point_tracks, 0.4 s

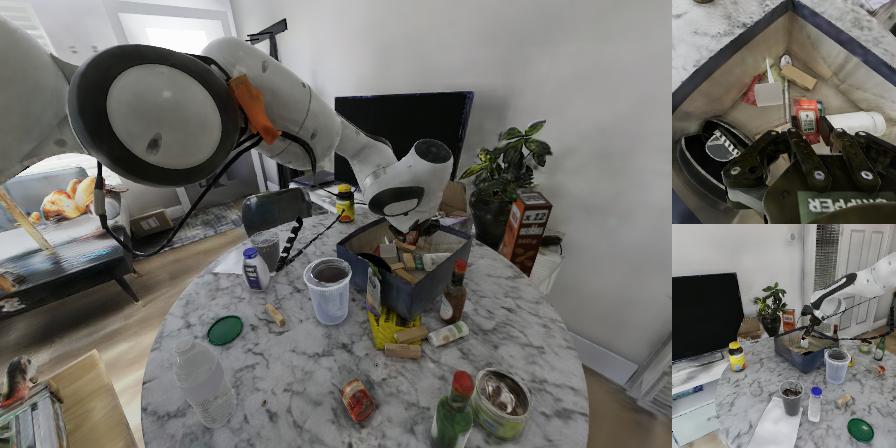R 222 44 746, 12 52 84, 99 1 -15, 32. Camera 524, -7 -88 -47
0: (416.0, 216.6, 0.645)
1: (401.1, 238.4, 0.750)
2: (419.1, 238.7, 0.743)

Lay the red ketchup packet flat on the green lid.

0: (393.9, 203.1, 0.588)
1: (374.8, 230.6, 0.686)
2: (393.0, 228.3, 0.692)
